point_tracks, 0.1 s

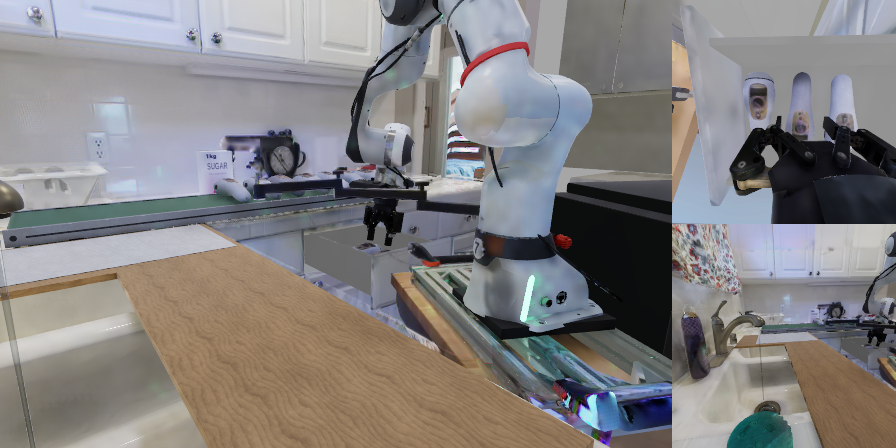R 129 54 1195, -15 98 10, -58 -17 80, 76. Camera 237, 0 -97 -22
0: (385.4, 202.5, 1.183)
1: (389.8, 245.3, 1.156)
2: (368.5, 238.8, 1.233)

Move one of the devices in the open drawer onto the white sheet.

0: (385.6, 204.4, 1.188)
1: (390.0, 247.2, 1.164)
2: (369.0, 240.1, 1.241)
